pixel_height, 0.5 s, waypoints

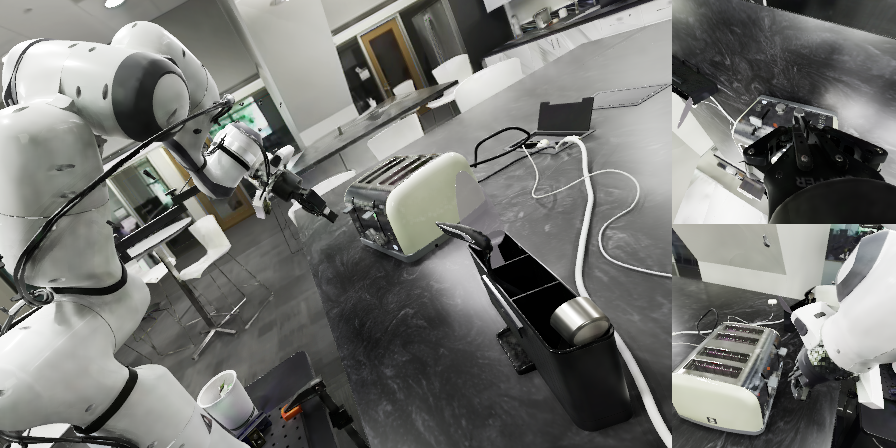R -151 259 879, 47 86 -21, -35 40 85, 8. Camera 407, -16 30 94, 88 47 0

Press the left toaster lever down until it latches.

R336207161524502521492
